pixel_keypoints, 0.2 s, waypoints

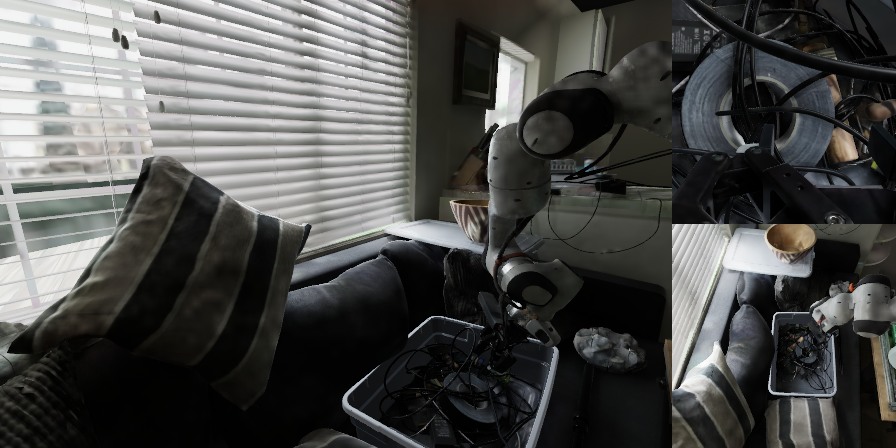R 397 381 901, -44 80 40, 14 -38 91, 71. Camera 392, -3 -98 -21

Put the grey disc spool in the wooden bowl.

R675663499652728496644688504
